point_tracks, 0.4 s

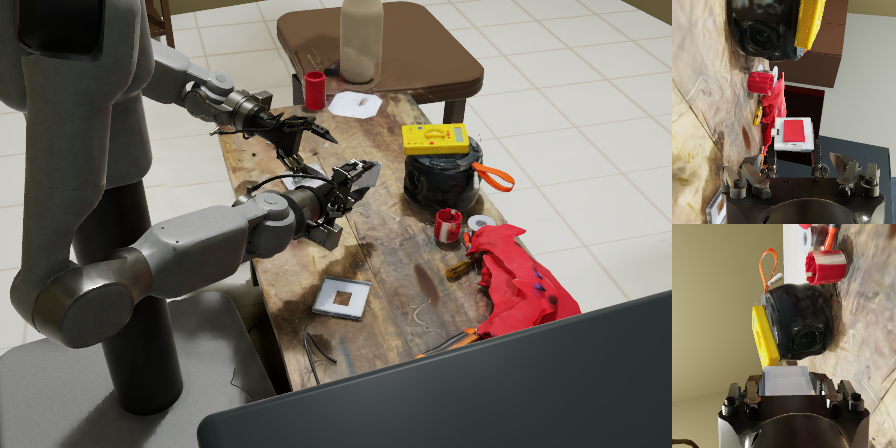R 64 -90 1367, 60 -32 73, -23 81 54, 54. L -10 -121 1380, 82 47 -32, 23 -80 -56, 79. Camera 908, 0 -78 -62
0: (331.5, 195.1, 1.279)
1: (374.7, 159.6, 1.347)
2: (364.8, 192.7, 1.387)
10: (280.6, 133.9, 1.419)
11: (336.8, 138.2, 1.353)
12: (324.9, 182.1, 1.408)

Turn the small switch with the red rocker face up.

0: (331.8, 195.1, 1.279)
1: (372.2, 168.7, 1.357)
2: (367.7, 183.9, 1.376)
10: (298.9, 145.7, 1.400)
11: (358.4, 149.4, 1.340)
12: (346.4, 192.5, 1.397)
